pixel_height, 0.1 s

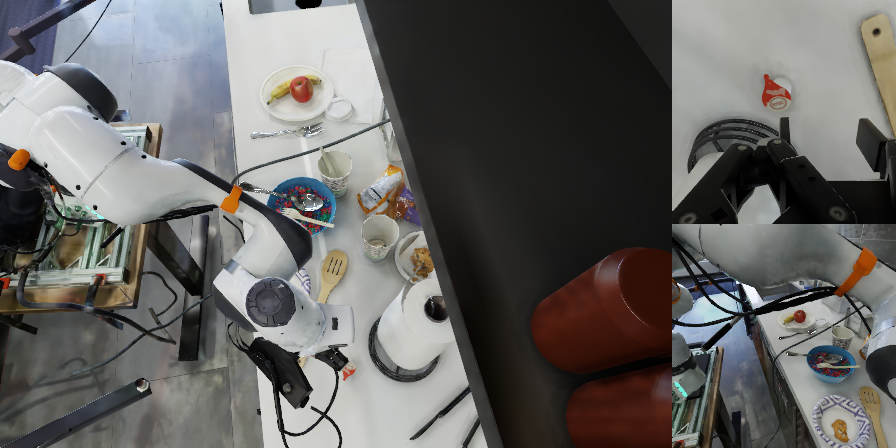R -8 906 172, 22 97 0, -70 16 70, 54. Camera 1010, 1 89 45, 100 -1 0

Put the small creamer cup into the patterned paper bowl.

R339364091493461500499
